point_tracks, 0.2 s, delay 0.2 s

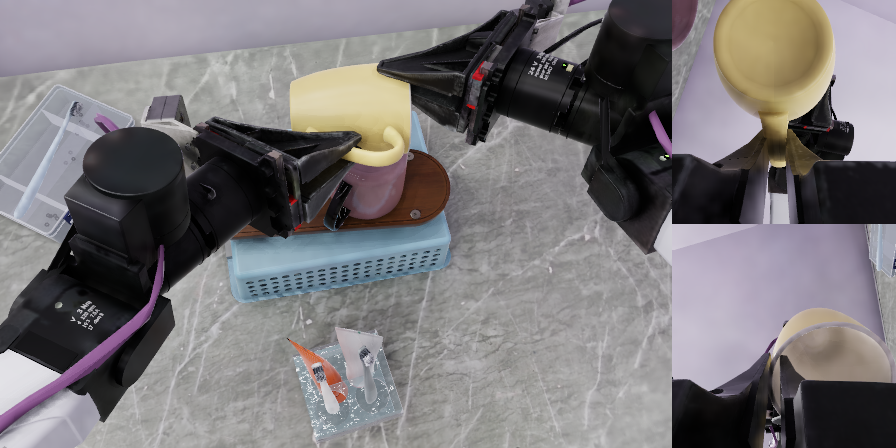R 52 -132 500, -86 -40 33, 2 61 79, 8. L 3 -65 488, 62 -58 53, -6 -71 -70, 13. Camera 743, 0 -39 -92
0: (531.3, 117.8, 0.460)
1: (397.7, 56.6, 0.489)
2: (395.6, 83.3, 0.511)
10: (239.0, 229.7, 0.424)
11: (338.8, 130.4, 0.477)
12: (340.8, 161.7, 0.500)

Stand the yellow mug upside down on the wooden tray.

0: (546.5, 118.4, 0.460)
1: (412.9, 46.4, 0.480)
2: (408.1, 94.3, 0.519)
10: (238.8, 230.2, 0.423)
11: (338.2, 136.7, 0.481)
12: (339.4, 155.9, 0.495)
